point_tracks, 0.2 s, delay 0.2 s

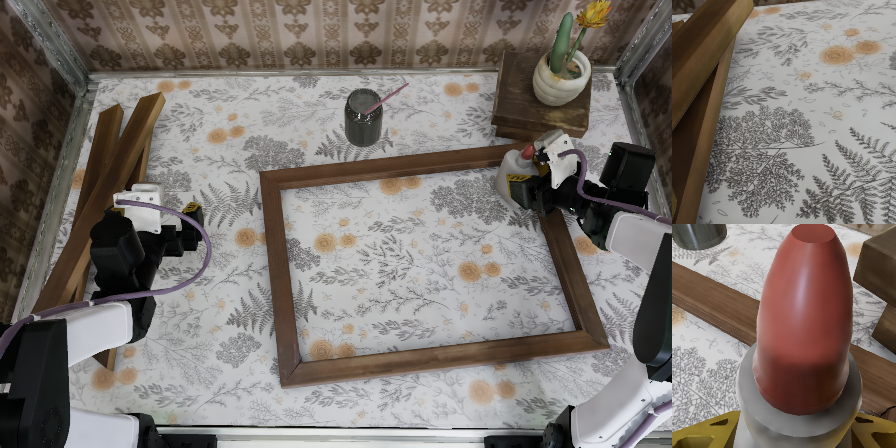R 322 -90 891, -54 -41 73, 78 -57 25, 35. L -302 -28 882, -1 -65 76, 100 2 3, 93. Camera 855, -3 -43 -90
0: (581.0, 198.3, 0.803)
1: (509.0, 181.2, 0.884)
2: (530.6, 164.1, 0.898)
10: (142.3, 256.3, 0.790)
11: (194.4, 208.7, 0.883)
12: (128.5, 207.4, 0.880)

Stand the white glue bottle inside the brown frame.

0: (576.7, 196.7, 0.808)
1: (505.3, 179.0, 0.886)
2: (523.7, 162.9, 0.899)
10: (142.3, 256.3, 0.790)
11: (194.4, 208.7, 0.883)
12: (128.5, 207.3, 0.880)
